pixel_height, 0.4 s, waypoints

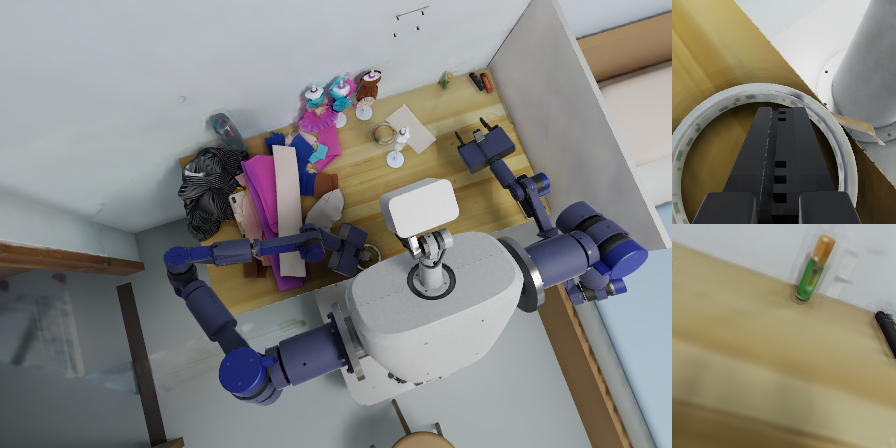R 447 1238 546, -32 36 88, 86 -29 43, 82. L 103 1293 112, 64 74 -21, -32 0 -95, 0. Camera 1359, 0 98 18, 100 0 0

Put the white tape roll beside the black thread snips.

R470128121500500500500 L363269027500500501532
